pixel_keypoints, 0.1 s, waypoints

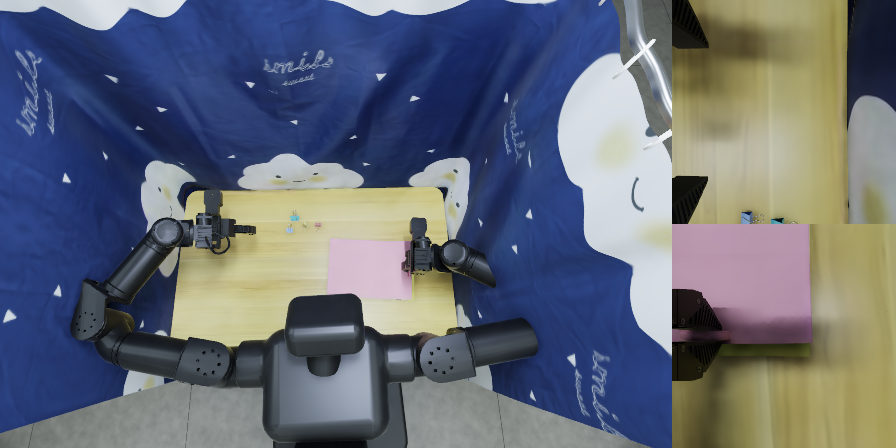R 261 156 1239, 1 29 96, 100 5 -3, 9. L -343 26 1202, 1 9 100, 100 0 -1, 108. Camera 1273, -1 -29 -96

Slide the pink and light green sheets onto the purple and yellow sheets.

R583558506573567505578567505 L389507500418511500383511500
